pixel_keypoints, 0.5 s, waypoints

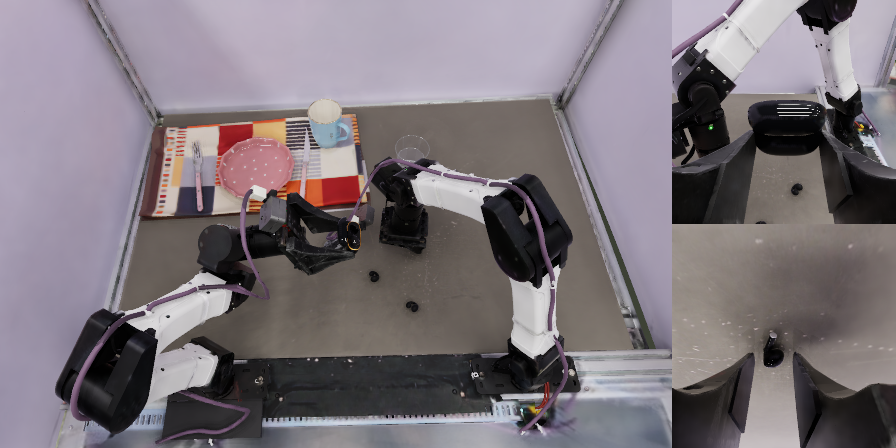R 184 44 1035, 2 49 87, 13 -86 49, 34. L 16 24 750, 96 -15 -25, 1 86 -51, 54. Camera 951, -5 -50 -87

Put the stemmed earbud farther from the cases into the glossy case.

R589494510581550507582515510 L444537500510535514509510487
